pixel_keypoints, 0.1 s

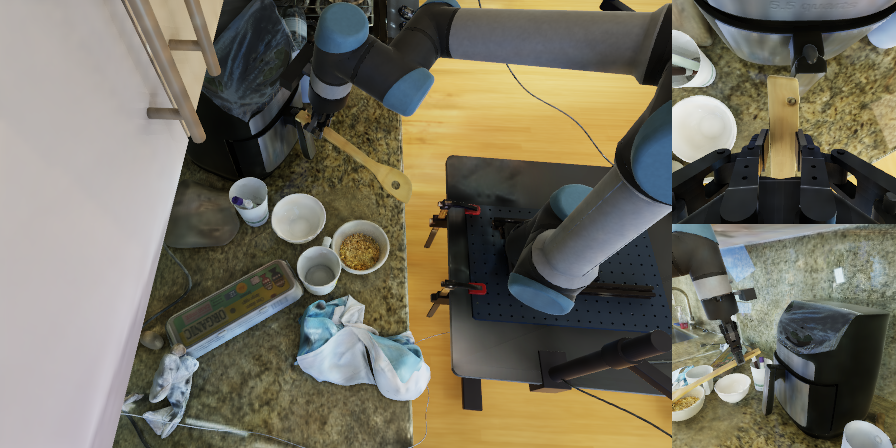R -30 -205 903, -14 30 95, 50 -81 32, 23. Camera 949, 0 -46 -89

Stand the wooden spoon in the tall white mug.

R497253485481307492487296484
